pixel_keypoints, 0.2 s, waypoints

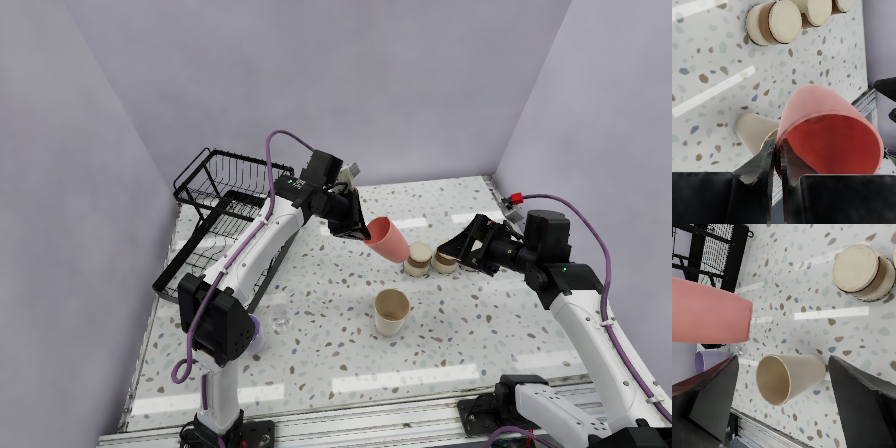R 263 64 746, -51 -23 83, 75 35 56, 75. L 68 23 777, 65 21 73, 76 -21 -62, 5. Camera 873, -3 -63 -78

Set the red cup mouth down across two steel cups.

R673567473610523443621548461 L493491476540493454535498453
